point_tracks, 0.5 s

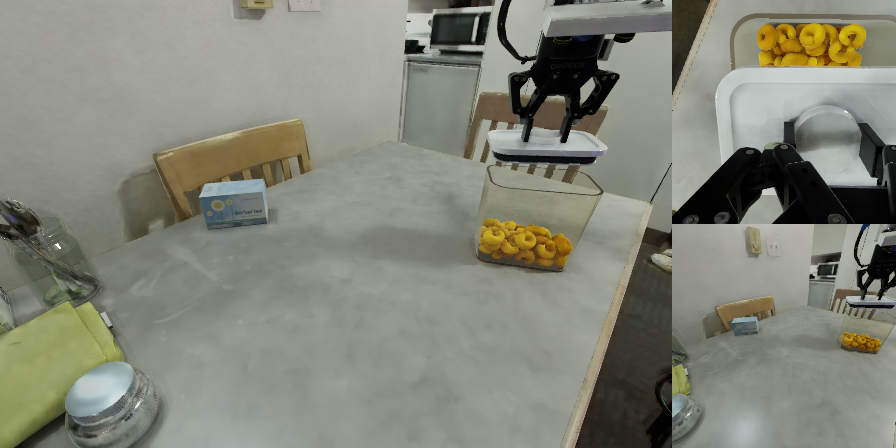R 338 -145 527, 6 85 53, -96 -10 25, 50. Camera 376, -2 -85 -53
0: (567.8, 51.6, 0.464)
1: (568.6, 135.5, 0.518)
2: (520.4, 134.5, 0.536)

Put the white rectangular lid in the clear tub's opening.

0: (577.5, 45.3, 0.450)
1: (565.6, 132.6, 0.508)
2: (532.7, 131.0, 0.518)
